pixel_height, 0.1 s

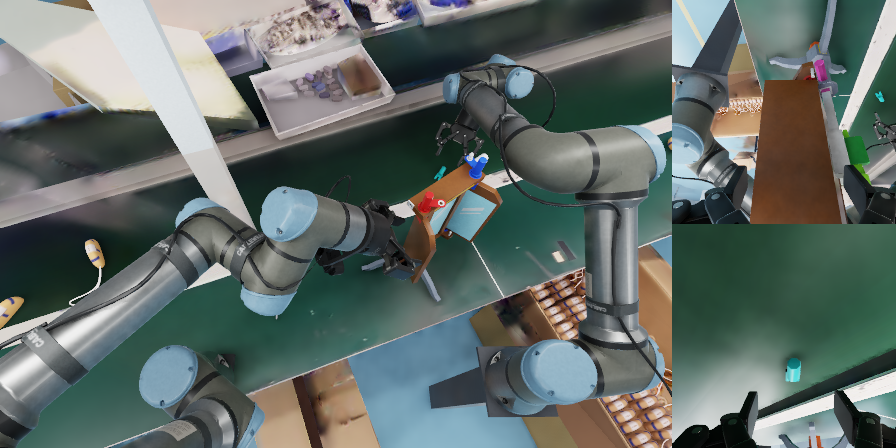R 342 975 741, -39 74 -55, 82 1 -57, 71. L 130 660 302, 67 72 18, -26 0 97, 88. Camera 1008, -2 89 46, 100 2 0

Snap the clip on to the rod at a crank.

R446164020501499501465 L410243349
